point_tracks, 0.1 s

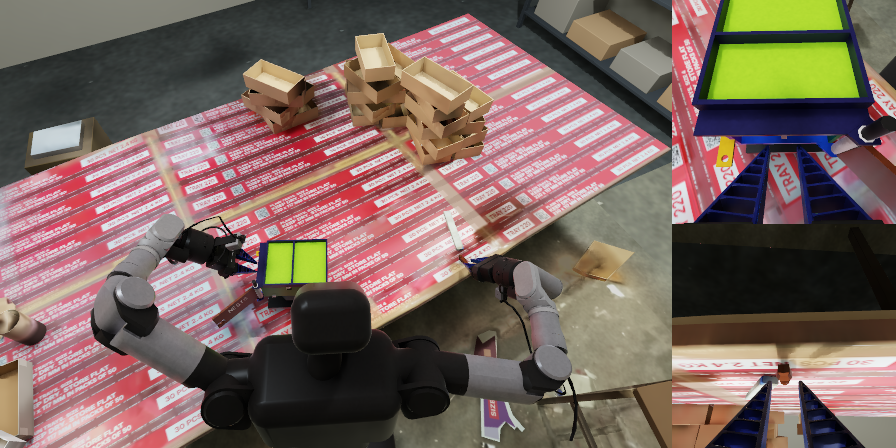R 453 133 1323, -28 -1 96, -87 42 -25, 28. L -250 130 1191, 77 34 55, 3 83 -55, 28. Camera 1220, -3 -55 -83
0: (493.0, 267.2, 1.208)
1: (475.0, 260.0, 1.329)
2: (463.8, 266.3, 1.317)
10: (217.7, 255.1, 1.125)
11: (253.6, 273.7, 1.178)
12: (255.0, 259.7, 1.204)

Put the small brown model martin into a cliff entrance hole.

0: (492.3, 267.7, 1.214)
1: (474.4, 260.4, 1.335)
2: (463.3, 266.6, 1.323)
10: (217.7, 255.0, 1.125)
11: (253.6, 273.7, 1.177)
12: (255.0, 259.7, 1.204)
